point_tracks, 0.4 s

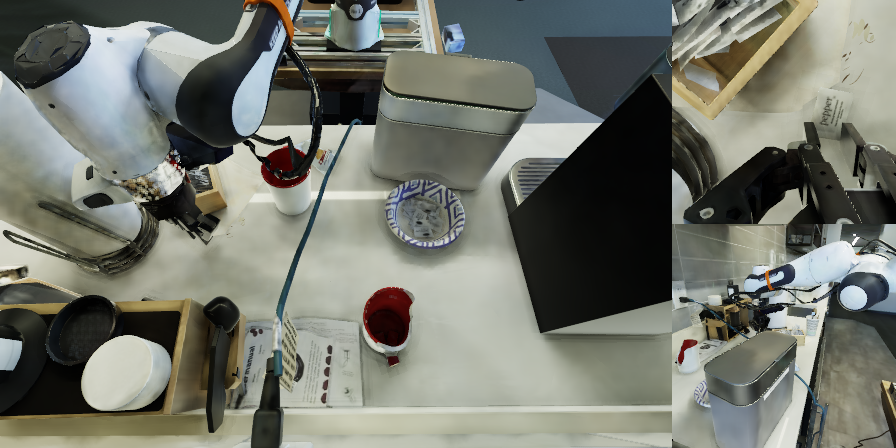R -248 19 564, -1 49 87, 91 37 -20, 24. Camera 557, 0 -46 -89
0: (169.5, 197.0, 0.460)
1: (189.6, 229.9, 0.569)
2: (209.7, 239.1, 0.560)

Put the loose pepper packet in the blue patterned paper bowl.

0: (166.2, 180.4, 0.425)
1: (191.1, 221.1, 0.532)
2: (205.7, 227.9, 0.526)
